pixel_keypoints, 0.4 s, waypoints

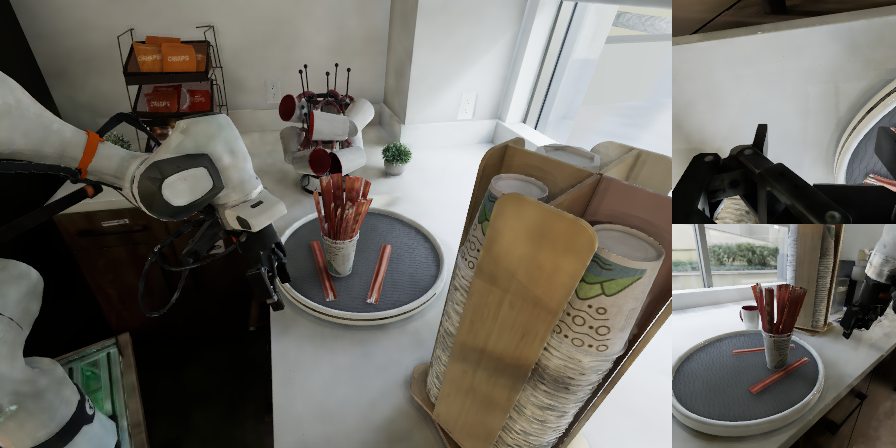R -100 133 670, 30 86 41, 4 -44 90, 76. Camera 633, 0 -82 -57

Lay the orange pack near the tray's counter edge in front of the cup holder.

R429478634436572633457540600
